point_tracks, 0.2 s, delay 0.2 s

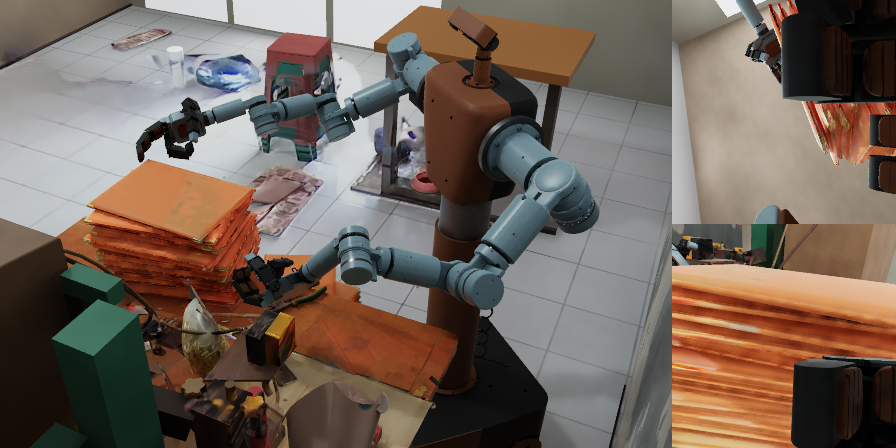R -429 -204 1998, 32 75 -58, 85 -50 -18, 131, tips -78 -47 123, -118 -193 102, -95 -208 95, -14 -82 62, 5 -92 53. L -195 88 1641, -59 -79 18, -35 45 82, 56, tips -75 73 109, -82 139 115, -59 151 113, -12 83 62, 8 92 53. Camera 1221, 0 -83 -56
0: (168.4, 118.5, 2.068)
1: (154.4, 162.7, 2.012)
2: (199.6, 133.6, 1.985)
3: (-0.078, -0.047, 0.123)
4: (-0.118, -0.193, 0.102)
5: (-0.095, -0.208, 0.095)
6: (-0.014, -0.082, 0.062)
7: (0.005, -0.092, 0.053)
10: (279.0, 307.4, 1.620)
11: (243.5, 270.5, 1.673)
12: (252.3, 256.4, 1.610)
13: (-0.075, 0.073, 0.109)
14: (-0.082, 0.139, 0.115)
15: (-0.059, 0.151, 0.113)
16: (-0.012, 0.083, 0.062)
17: (0.008, 0.092, 0.053)

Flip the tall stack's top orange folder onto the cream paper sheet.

0: (177.6, 123.4, 2.049)
1: (163.4, 168.3, 1.993)
2: (210.0, 138.4, 1.966)
3: (-0.078, -0.048, 0.122)
4: (-0.118, -0.192, 0.102)
5: (-0.100, -0.216, 0.088)
6: (-0.014, -0.081, 0.062)
10: (279.0, 307.4, 1.619)
11: (243.5, 270.5, 1.672)
12: (252.3, 256.5, 1.610)
16: (-0.012, 0.082, 0.061)
